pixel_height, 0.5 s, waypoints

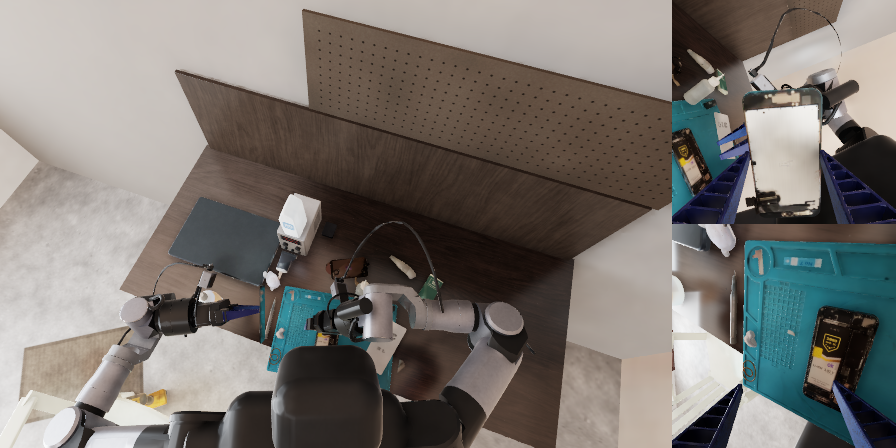R -32 1116 195, -49 87 9, 87 49 1, 83. L -184 975 218, 99 -4 15, 1 -94 -34, 65. Camera 1216, 1 91 42, 100 -1 0

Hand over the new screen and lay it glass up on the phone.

R302320192517480570501 L258309240501501500493
